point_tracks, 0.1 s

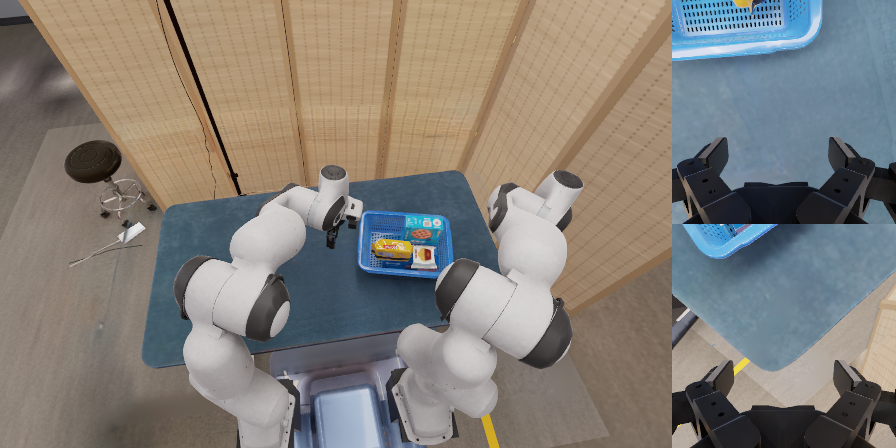R 571 70 1118, 3 55 84, 60 -68 42, 85. L -5 41 1220, 0 55 83, -18 82 -55, 85. Camera 1261, -2 -55 -84
0: (530.7, 225.4, 1.017)
1: (507.8, 257.4, 1.096)
2: (520.4, 234.5, 1.140)
10: (334.2, 216.0, 1.120)
11: (331.6, 248.5, 1.191)
12: (337.2, 223.5, 1.248)

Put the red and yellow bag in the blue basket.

0: (530.7, 225.4, 1.017)
1: (507.7, 257.5, 1.096)
2: (520.4, 234.5, 1.140)
10: (320.7, 215.7, 1.117)
11: (319.2, 248.0, 1.190)
12: (326.6, 222.8, 1.245)
